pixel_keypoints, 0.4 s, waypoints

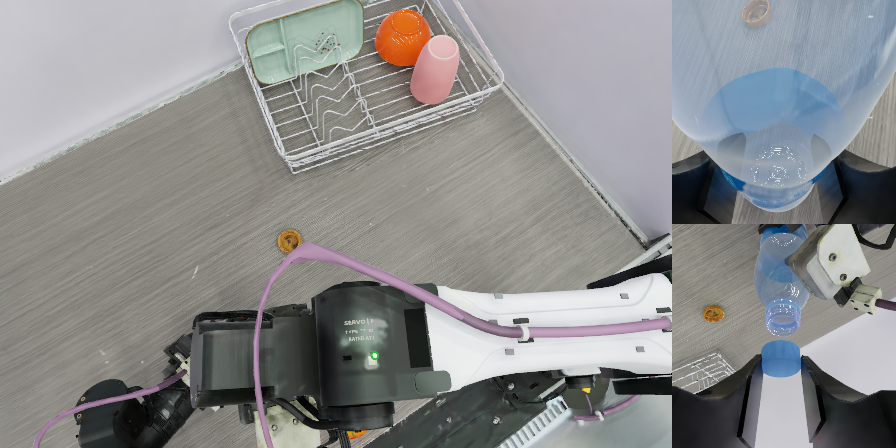R -90 119 507, -41 29 87, -89 9 -45, 31. L -166 175 682, 54 -60 60, 70 71 9, 54. Camera 758, 0 -33 -94

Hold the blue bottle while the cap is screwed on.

R456642500429657486412662513 L329774498397685496382663501
